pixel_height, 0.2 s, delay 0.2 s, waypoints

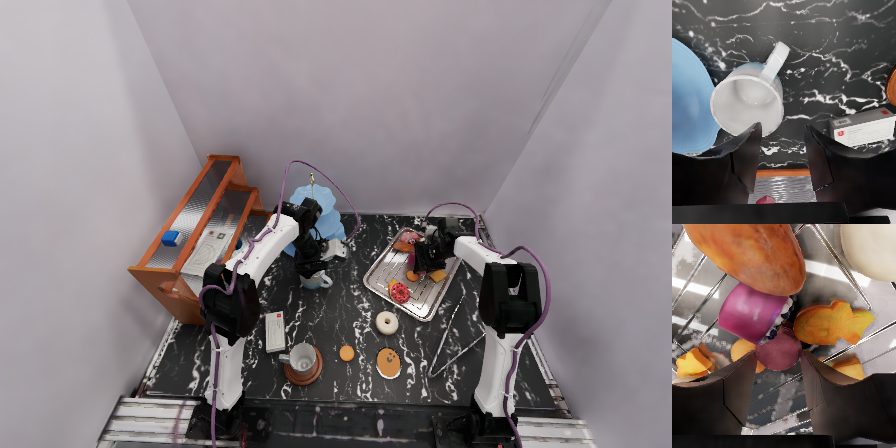R 325 823 540, -25 89 37, 96 19 20, 43. L -68 713 461, 33 94 -3, -6 -1 -100, 45. Camera 847, 1 74 68, 100 -2 0

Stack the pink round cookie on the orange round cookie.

R424269053497500498457 L311272104500500500499
